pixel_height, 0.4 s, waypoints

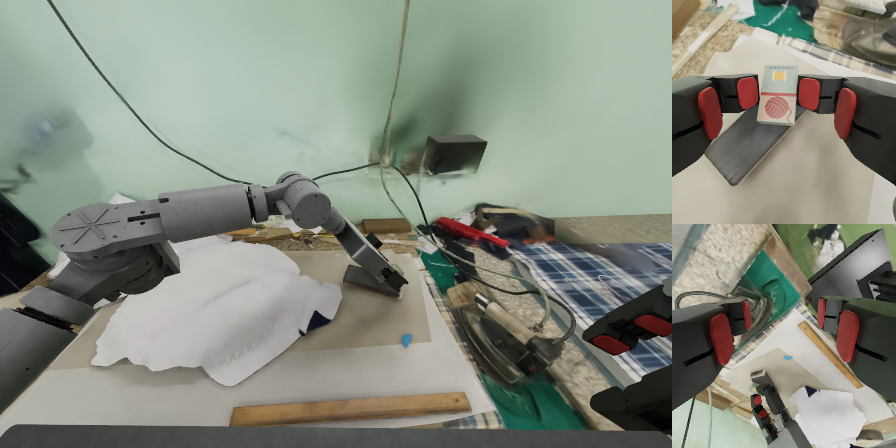R 420 391 156, -12 99 8, -62 -1 -79, 106. L 173 541 505, 57 78 26, 38 3 -92, 22. Base. Camera 608, 0 58 82, 100 0 0

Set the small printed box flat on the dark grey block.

R608372218500500500500 L391273063500500500491 B500500500
